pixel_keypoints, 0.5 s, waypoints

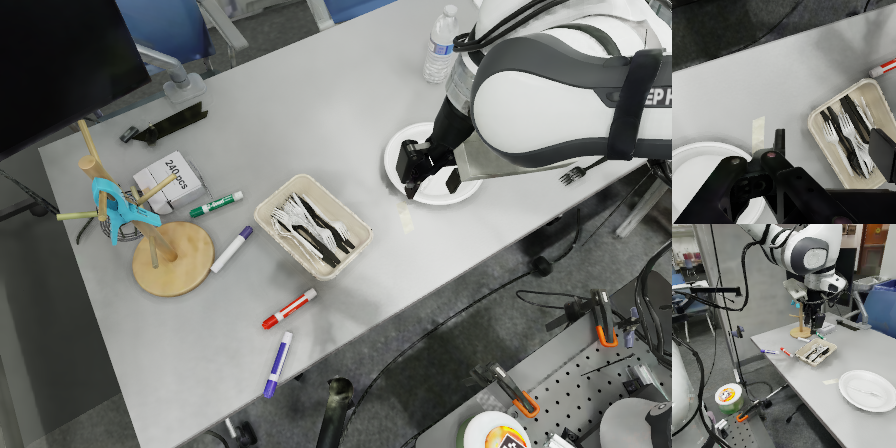R 139 -51 631, -15 54 83, -95 14 -27, 65. Camera 827, 0 -45 -89

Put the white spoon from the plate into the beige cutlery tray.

R624356613620434591574432612
